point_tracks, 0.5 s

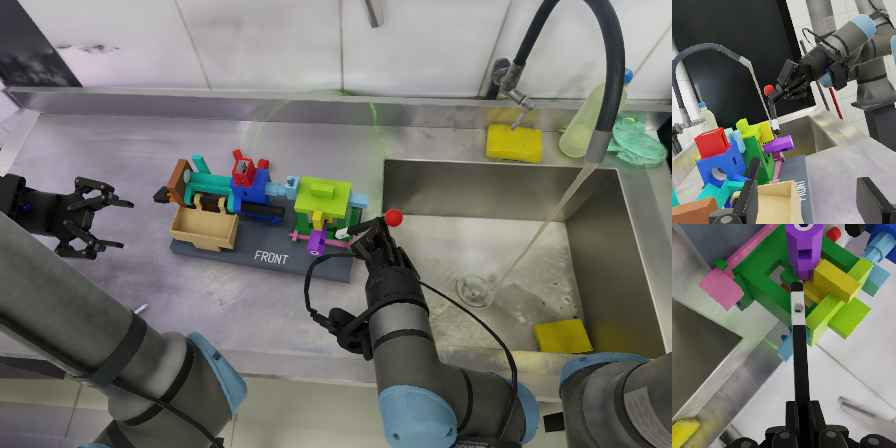R 67 6 667, -8 -66 75, -70 -50 -51, 10. L -362 1 720, 99 13 -9, -14 97 -22, 67. Camera 1020, -4 -48 -88
0: (392.2, 286.8, 0.577)
1: (384.7, 232.8, 0.675)
2: (372.2, 223.3, 0.659)
10: (57.3, 215.5, 0.731)
11: (116.2, 249.3, 0.711)
12: (129.2, 200.0, 0.729)

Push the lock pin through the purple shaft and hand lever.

0: (385.1, 294.4, 0.578)
1: (375.1, 234.8, 0.669)
2: (366.5, 229.2, 0.658)
10: (57.0, 215.6, 0.731)
11: (116.1, 249.3, 0.711)
12: (129.0, 200.1, 0.729)
